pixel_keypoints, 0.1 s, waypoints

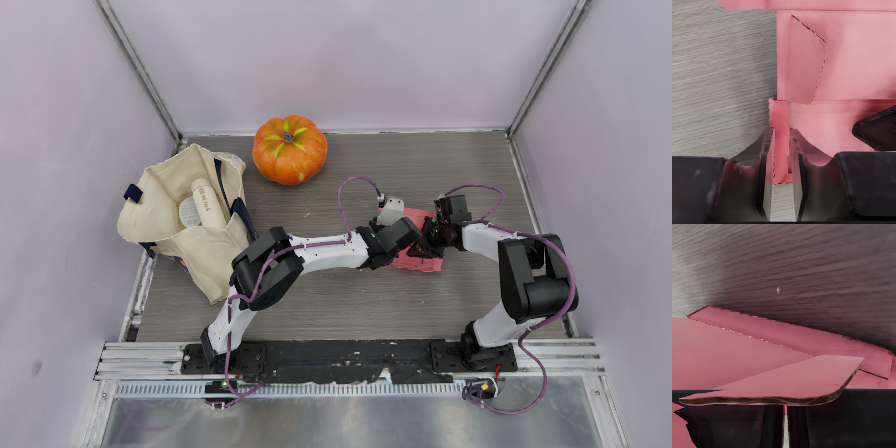R 215 77 1043, -39 11 91, 85 43 31, 0. L 132 52 1022, 17 -26 95, 98 14 -14, 14. Camera 962, -2 -50 -87

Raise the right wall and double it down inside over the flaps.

R604541503575544504580548503 L546548491553526492544523491
